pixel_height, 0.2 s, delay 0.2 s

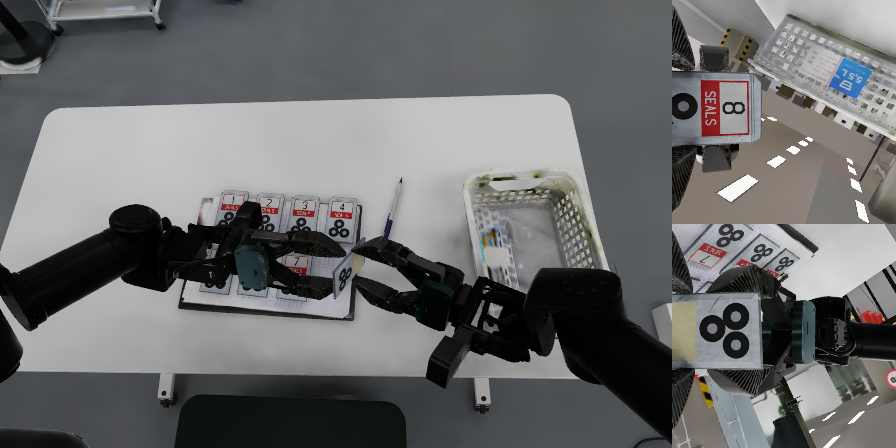R -20 697 245, -87 20 45, 5 -88 48, 57. L -37 689 232, 99 -3 -16, 5 -88 48, 57. Camera 858, -6 91 41, 100 7 0

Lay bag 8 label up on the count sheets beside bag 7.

R354264160500499501515 L344270170500500499485
